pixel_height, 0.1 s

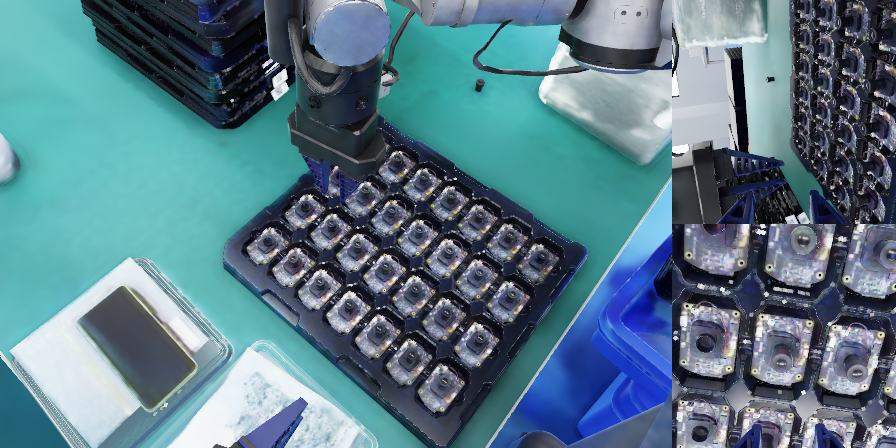R -1 593 404, 0 100 -1, 85 0 -52, 26. L -36 523 106, 62 31 72, -20 95 -23, 27. Camera 701, 0 86 51, 100 0 0

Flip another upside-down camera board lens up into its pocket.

R340154176502462501542 L297416178500500500501
